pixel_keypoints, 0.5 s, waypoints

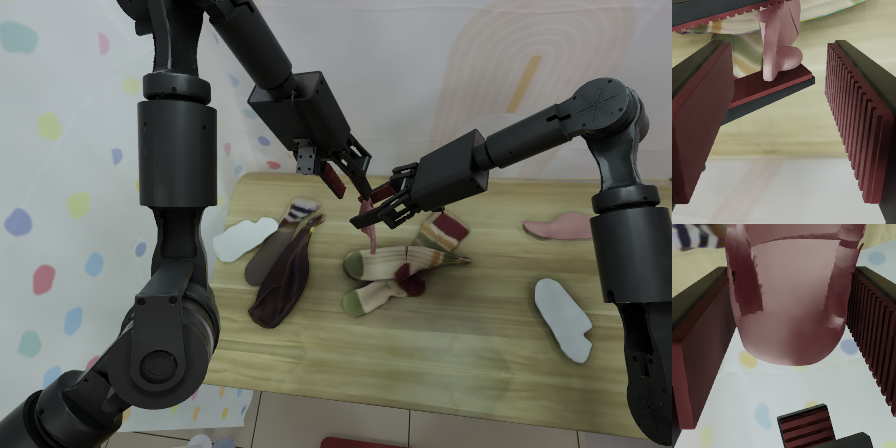R 47 -23 681, -67 30 68, -30 73 -62, 44. L 25 -55 637, 40 48 78, -86 -9 50, 38. Camera 807, -11 -44 -89

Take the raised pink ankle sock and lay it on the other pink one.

R648421437603455470599498485 L442360556457410571486455538
